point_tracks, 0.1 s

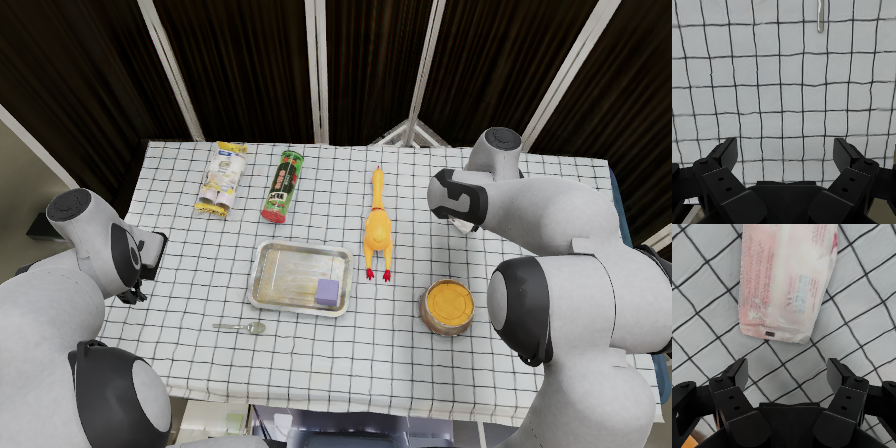R 320 -13 1135, 1 46 89, 77 56 -30, 70. L -417 120 985, 1 46 89, -12 88 -46, 85. Camera 1077, -1 -46 -89
0: (473.7, 194.6, 1.028)
1: (446.2, 209.2, 1.148)
2: (476.3, 228.8, 1.122)
10: (125.4, 256.6, 0.879)
11: (140.9, 300.7, 0.961)
12: (155.8, 256.5, 1.009)

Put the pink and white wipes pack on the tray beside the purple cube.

0: (473.5, 194.0, 1.031)
1: (446.1, 208.6, 1.151)
2: (476.1, 228.1, 1.124)
10: (126.0, 257.3, 0.878)
11: (141.6, 301.2, 0.961)
12: (156.4, 257.0, 1.009)
